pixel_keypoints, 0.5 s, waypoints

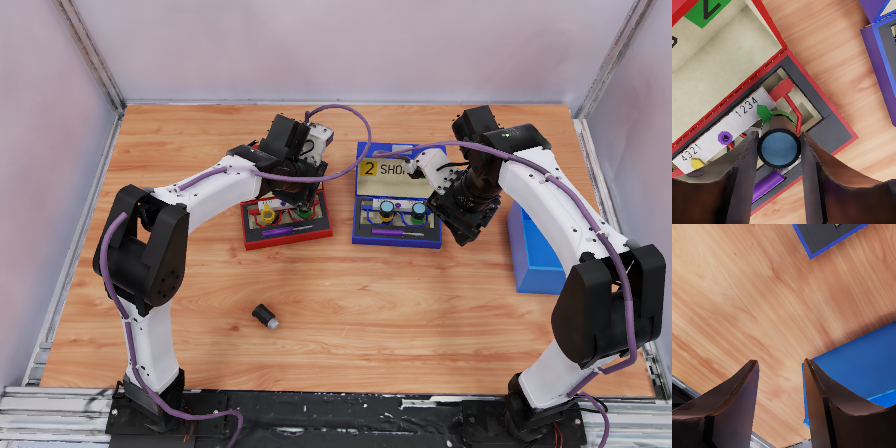R 228 12 915, -18 38 91, 59 -70 41, 35. L -65 -55 1053, 31 0 95, 86 41 -28, 29. Camera 942, -2 -53 -85

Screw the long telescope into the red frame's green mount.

R658467500621524501634496499 L433455521472482508463467509
